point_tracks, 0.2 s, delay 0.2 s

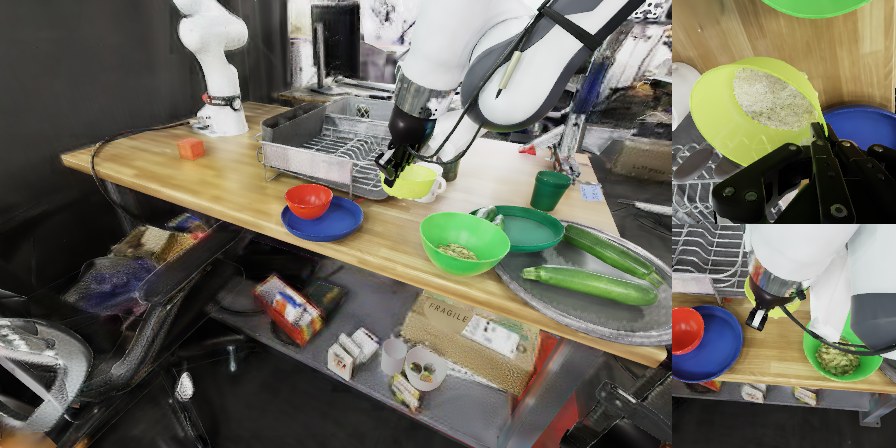R 109 -87 642, -14 61 78, -70 50 -51, 4. Camera 404, 2 -84 -55
0: (410.0, 129.3, 0.548)
1: (394.6, 177.5, 0.648)
2: (387.0, 182.8, 0.636)

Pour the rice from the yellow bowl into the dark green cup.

0: (468.9, 95.4, 0.534)
1: (443.2, 158.3, 0.616)
2: (441.5, 162.3, 0.601)
